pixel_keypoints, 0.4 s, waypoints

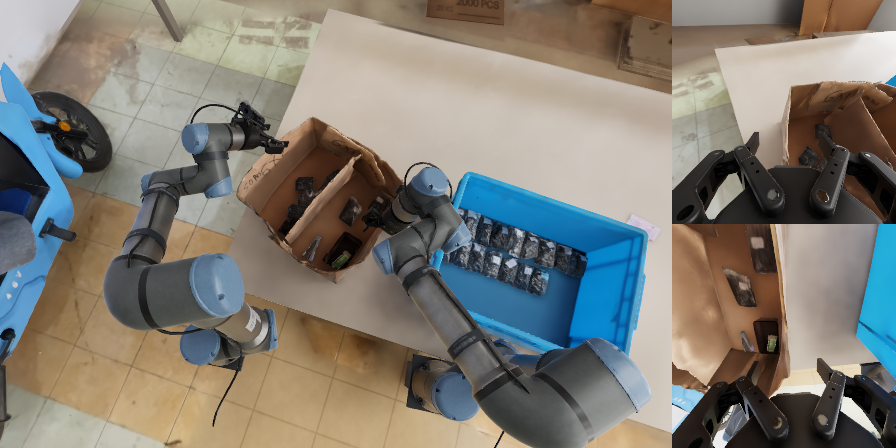R 125 44 1082, -31 46 83, 82 57 -1, 87. L -183 -282 1153, 58 -22 79, 68 65 -32, 88. Camera 1248, -1 -29 -96

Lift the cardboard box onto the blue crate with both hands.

R554500548525513544550540544 L420385543456395541438370538
